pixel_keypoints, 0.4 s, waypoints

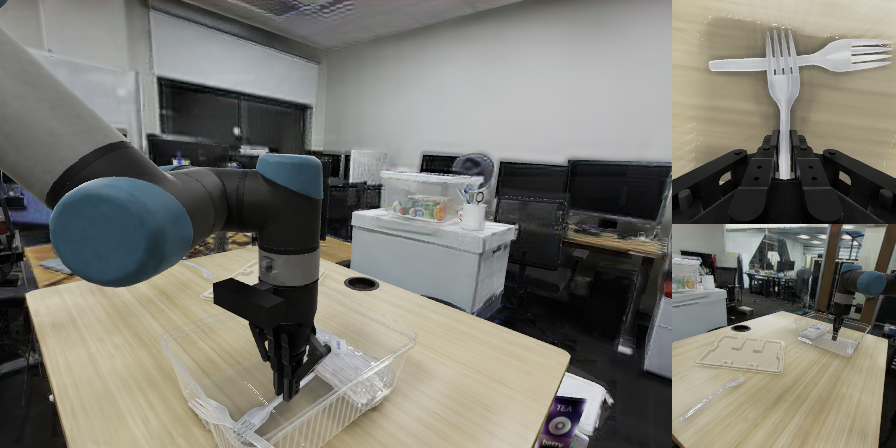R -67 216 446, -5 97 22, -81 -17 56, 9. Camera 340, 5 -97 -22

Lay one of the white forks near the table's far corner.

R455478436459620444447613435
